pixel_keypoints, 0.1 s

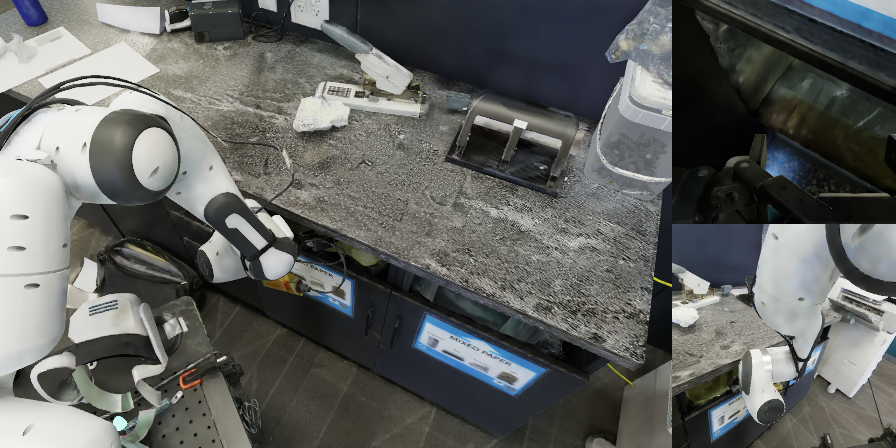R -26 29 1102, 69 -17 70, -72 -7 69, 85. Camera 758, 0 -59 -81

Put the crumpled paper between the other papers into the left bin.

R453531497503520499476514495
